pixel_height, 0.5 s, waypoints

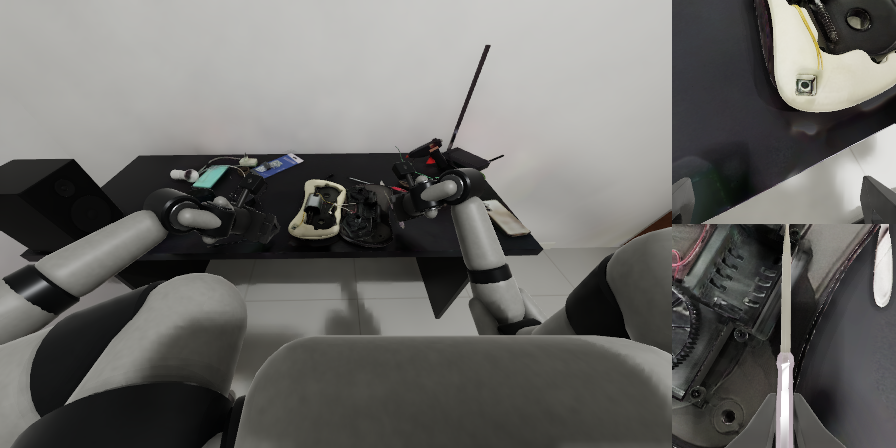R 169 429 472, -20 78 59, 95 0 32, 7. L -189 421 413, 29 74 60, 91 -1 -42, 75. Base. Camera 553, 0 71 70, 100 0 0

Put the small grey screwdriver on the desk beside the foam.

R373208127500507499494 L263223137501500501501 B500500500
